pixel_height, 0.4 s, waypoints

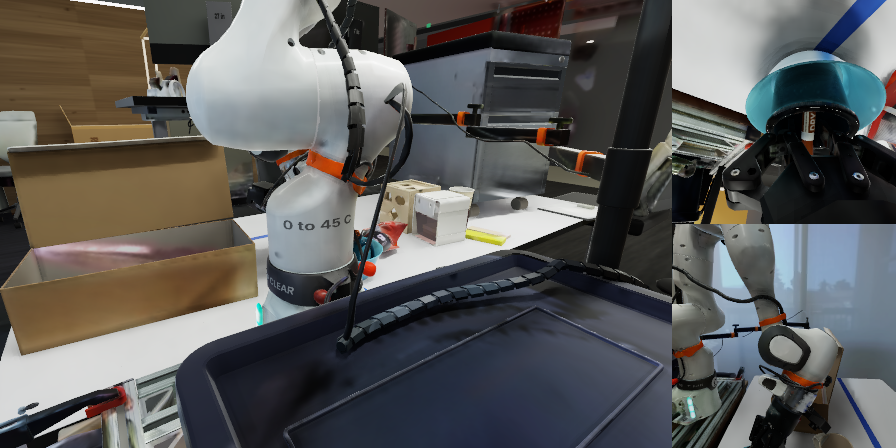R 19 290 777, 51 83 -23, 37 3 93, 38. Camera 376, 0 31 95, 100 0 0

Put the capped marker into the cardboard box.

R345241085503502499463
